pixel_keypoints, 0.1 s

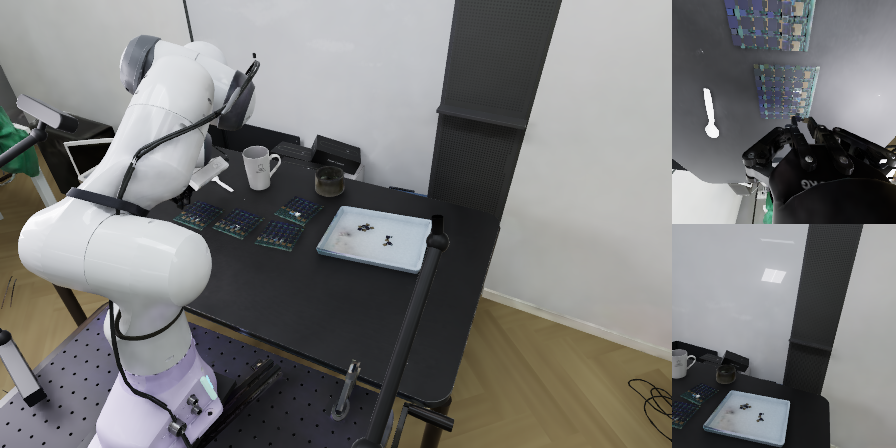R -463 -65 1366, -23 68 69, -46 55 -70, 25. Camera 862, -1 -78 -63

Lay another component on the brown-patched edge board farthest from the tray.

R343429521345471513341476525
